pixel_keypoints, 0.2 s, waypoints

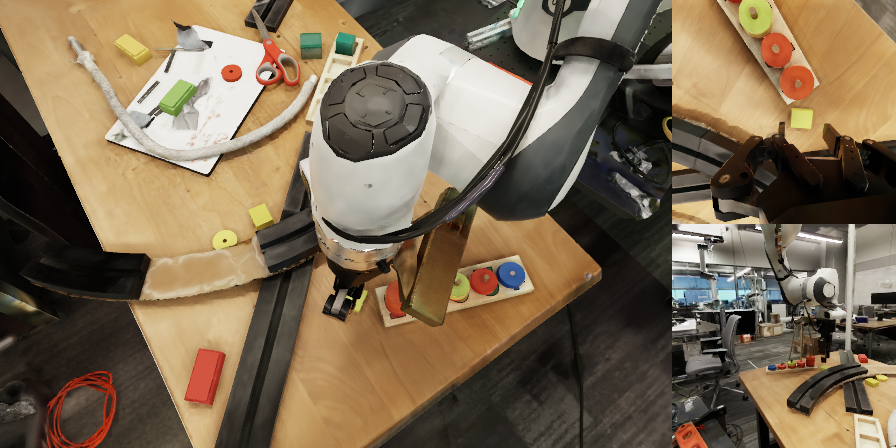R 24 82 582, 1 46 89, -38 82 -42, 49. Camera 606, -1 -45 -89

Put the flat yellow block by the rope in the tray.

R523541499530559501509634498
